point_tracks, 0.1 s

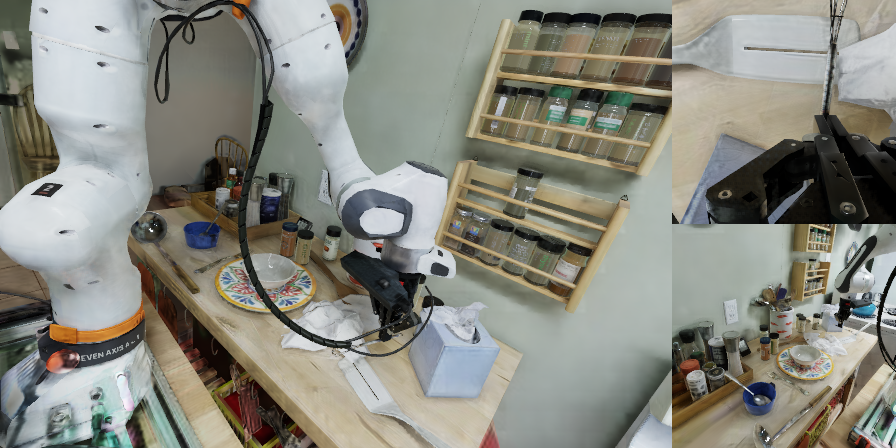R 100 222 664, -13 91 40, -53 -40 75, 5. Camera 521, 18 -91 -37
0: (397.9, 284.2, 0.616)
1: (389.6, 338.0, 0.654)
2: (381.6, 329.8, 0.673)

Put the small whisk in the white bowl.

0: (397.9, 281.7, 0.615)
1: (388.9, 334.9, 0.655)
2: (382.5, 328.5, 0.670)
